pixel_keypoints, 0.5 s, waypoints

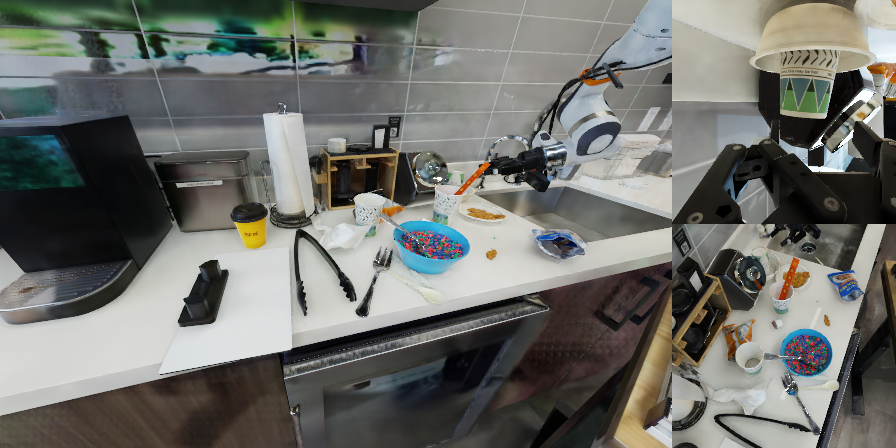R 535 -197 840, -91 15 38, -27 46 -84, 68. Camera 370, 0 -87 -49

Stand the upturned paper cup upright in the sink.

R661405526621414519625422532
